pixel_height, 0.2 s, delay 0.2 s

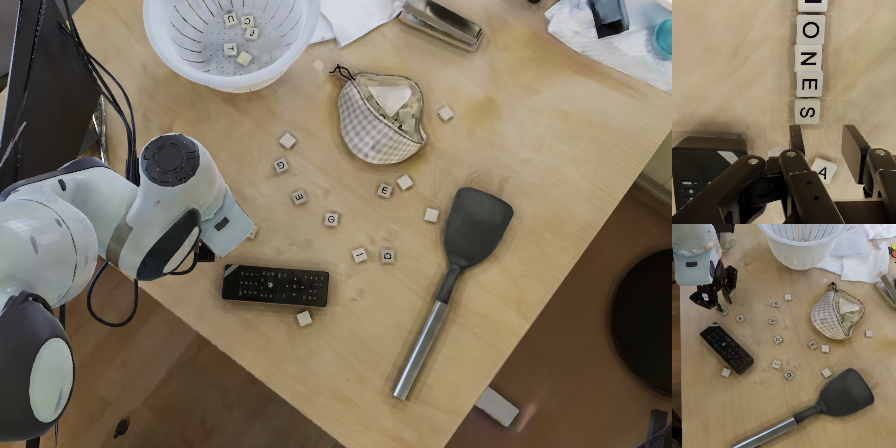R -186 1376 356, 3 100 1, 1 -1 100, 31. Camera 1421, 0 97 26, 100 0 0

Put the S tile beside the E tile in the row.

R188216142499500503501
